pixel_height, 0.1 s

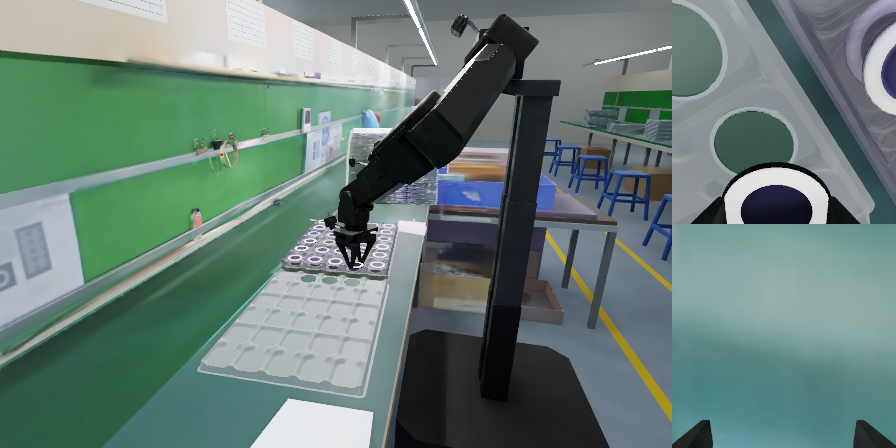R 125 347 1513, -26 96 1, 8 1 100, 57. L 51 403 938, 1 100 -2, 71 1 71, 38. Camera 472, 0 31 95, 100 0 0

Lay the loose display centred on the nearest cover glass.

R368190125500500500499 L350263067502501502496
